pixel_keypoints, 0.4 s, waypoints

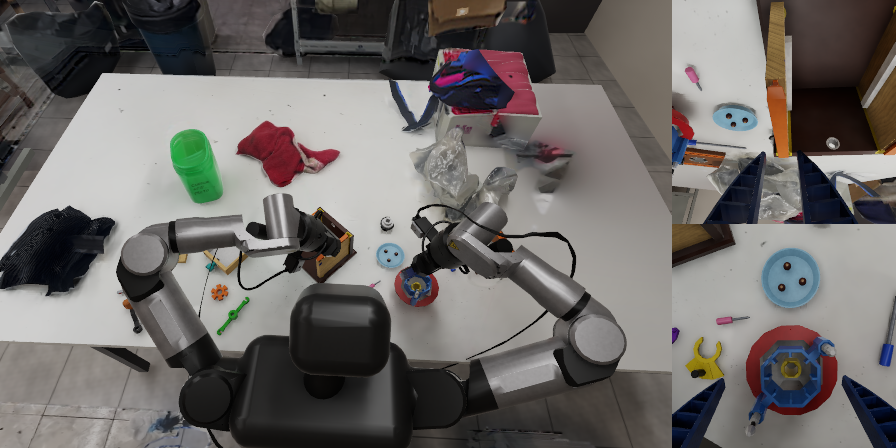R 225 121 1011, -20 34 92, 88 -35 32, 101. L -6 47 1049, 39 16 91, -70 -59 40, 26. Camera 1051, 0 -55 -83

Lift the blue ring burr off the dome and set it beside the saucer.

R603564513566594517605565510 L479517500491517502505534499
